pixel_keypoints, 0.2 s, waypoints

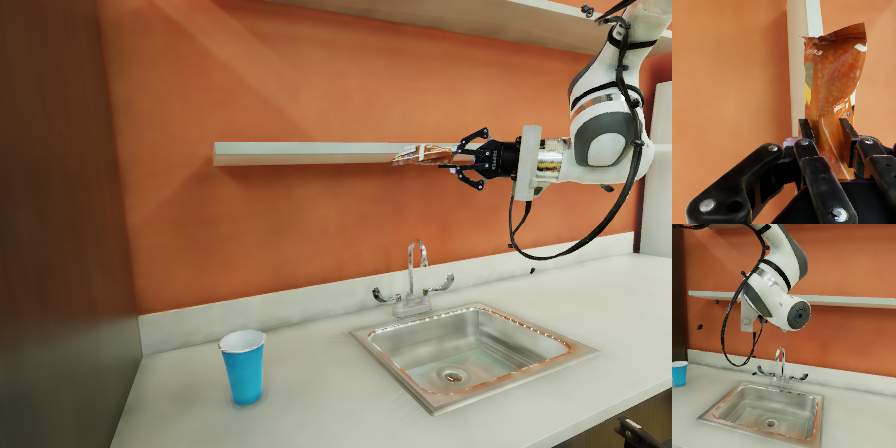R 246 -146 742, -89 -9 45, 0 -98 -19, 21. Camera 421, -5 -99 -13

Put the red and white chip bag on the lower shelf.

R670353480613377508613349511
